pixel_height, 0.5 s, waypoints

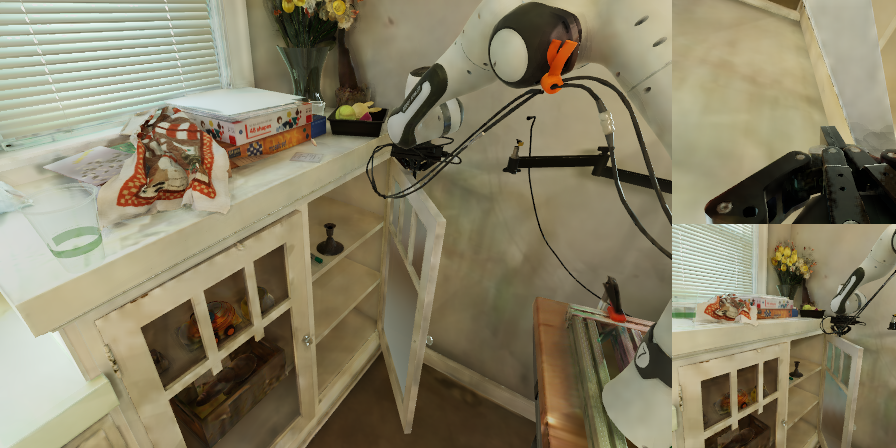R 248 451 1065, 10 93 34, -96 -1 30, 0. Camera 720, 0 51 86, 100 0 0

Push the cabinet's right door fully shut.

R389183269509428500501
